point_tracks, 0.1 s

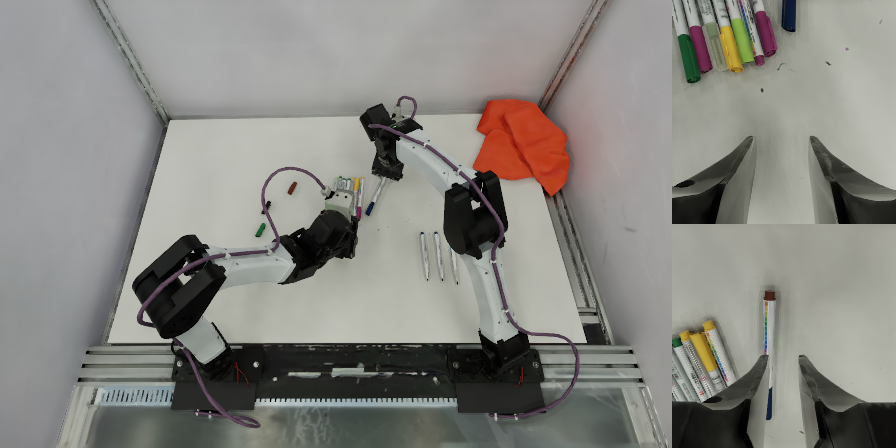R 139 -131 1079, 18 2 98, 94 30 -18, 21. L 28 32 996, 40 -35 84, 91 22 -35, 34. Camera 949, -3 -49 -87
0: (385.3, 168.1, 0.961)
1: (380.5, 173.0, 1.083)
2: (395.4, 177.2, 1.076)
10: (326.7, 257.4, 0.894)
11: (357.5, 239.5, 0.986)
12: (337.3, 234.5, 1.005)

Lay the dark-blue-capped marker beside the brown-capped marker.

0: (380.5, 169.9, 0.981)
1: (378.3, 175.2, 1.103)
2: (392.9, 179.5, 1.093)
10: (331.3, 261.4, 0.882)
11: (362.4, 240.9, 0.971)
12: (341.8, 236.4, 0.991)
